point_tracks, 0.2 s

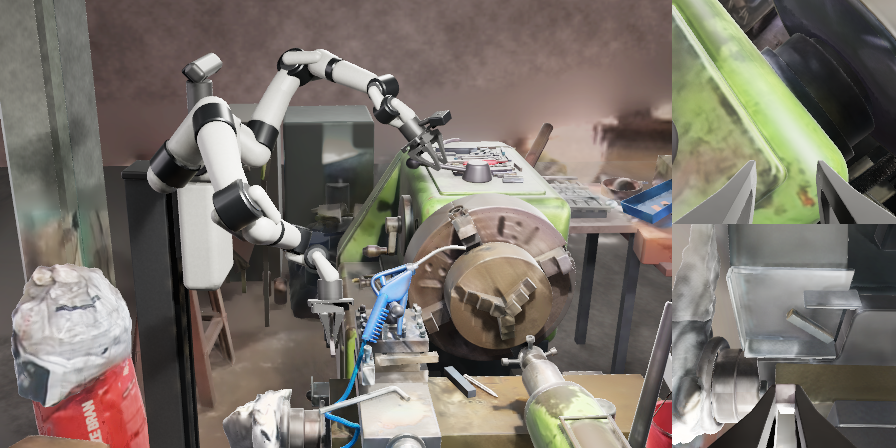R -10 261 1750, 3 100 -5, 100 -3 8, 9. L 262 -153 1944, 63 77 6, -55 51 -66, 32. Camera 610, 0 -94 -34
0: (329.9, 286.1, 1.756)
1: (325.2, 339.4, 1.749)
2: (338.1, 338.9, 1.751)
10: (410.2, 126.0, 1.936)
11: (435.2, 167.9, 1.927)
12: (444.8, 158.4, 1.961)

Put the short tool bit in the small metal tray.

0: (326.5, 295.7, 1.774)
1: (323.7, 348.7, 1.758)
2: (332.5, 348.4, 1.759)
10: (410.1, 126.1, 1.936)
11: (435.0, 168.2, 1.927)
12: (444.9, 158.3, 1.963)
